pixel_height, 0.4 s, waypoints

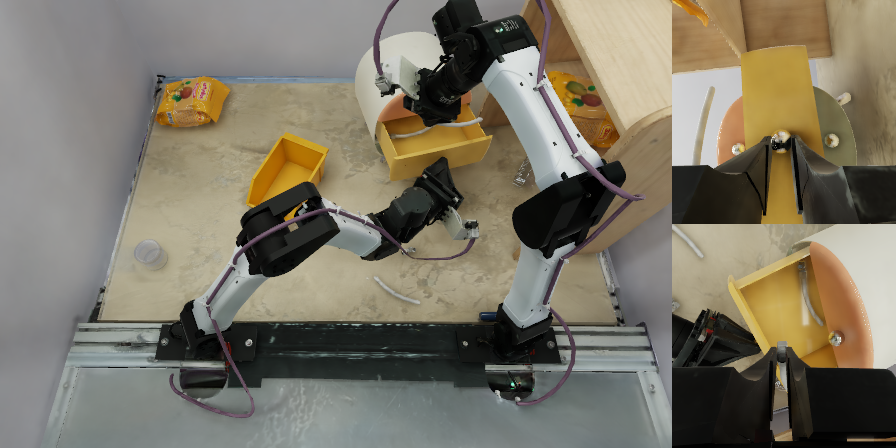R 170 624 552, -38 88 27, 11 -25 96, 9. L 225 742 517, 71 9 70, -11 99 -1, 21. Camera 879, -1 89 46, 100 1 0

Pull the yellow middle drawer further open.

R427118255500500500491 L446175137498505501479
